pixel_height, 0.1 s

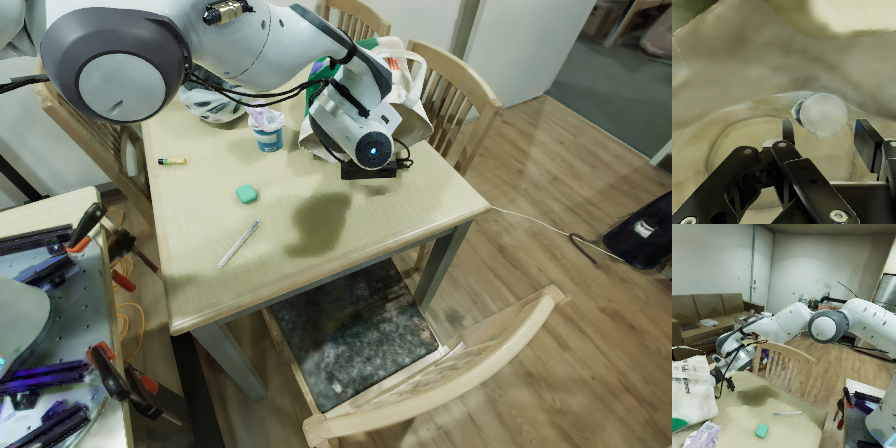R 67 542 778, -2 48 88, -100 5 -4, 48. Camera 590, 0 78 63, 100 0 0

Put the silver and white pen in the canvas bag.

R360129050501500500499
